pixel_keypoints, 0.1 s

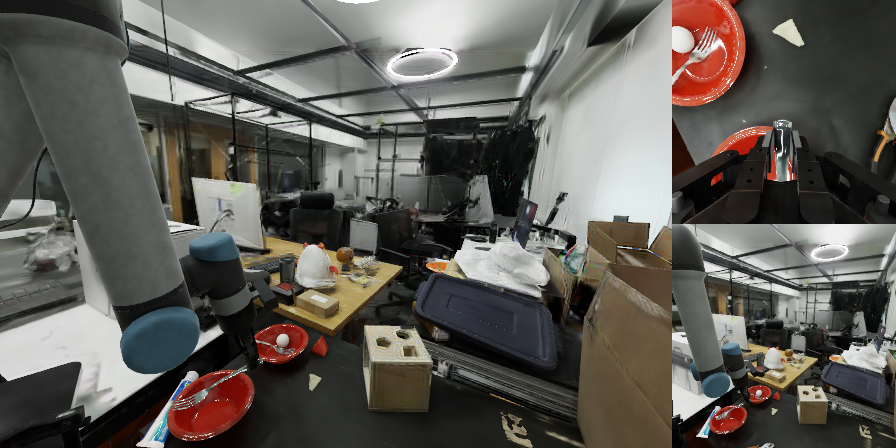R -191 305 565, 13 92 37, 55 24 -80, 15. Camera 556, 2 -98 -19

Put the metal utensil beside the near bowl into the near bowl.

R397643575413686583418690616
